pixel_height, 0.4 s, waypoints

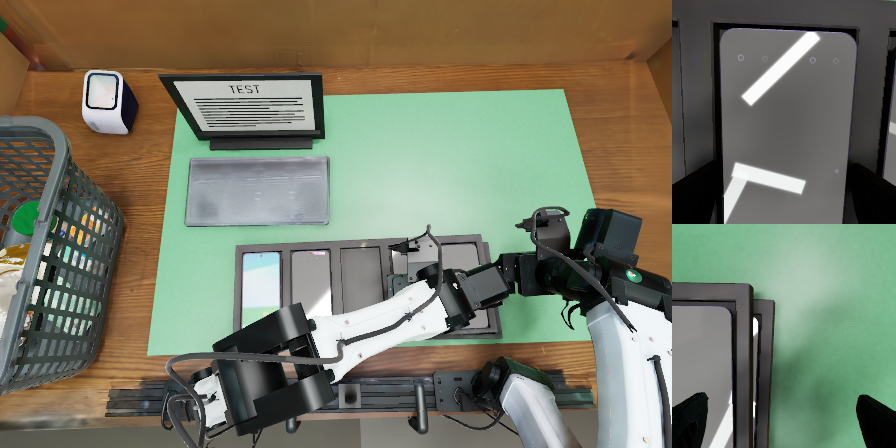R 337 675 154, -2 94 34, 100 0 6, 88. L 153 732 129, 1 94 34, 100 -3 5, 76. Camera 791, 0 94 33, 100 0 0

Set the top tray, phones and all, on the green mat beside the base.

R522267116500500500501 L417284066501500498513
